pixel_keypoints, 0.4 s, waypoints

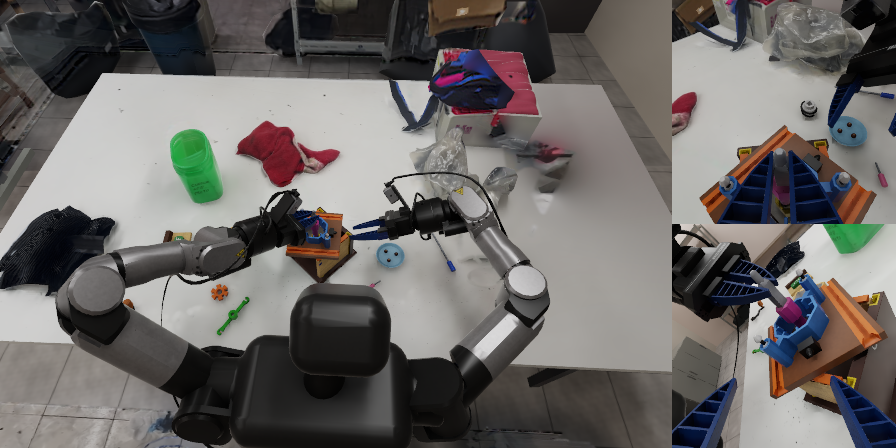R 56 25 1024, -96 20 20, 14 -28 95, 80. L -61 -19 1008, 69 -26 67, 64 64 -42, 12. Camera 1051, 0 -55 -83

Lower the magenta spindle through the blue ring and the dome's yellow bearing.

R564501500518523496522505504 L442510507480496509476489504
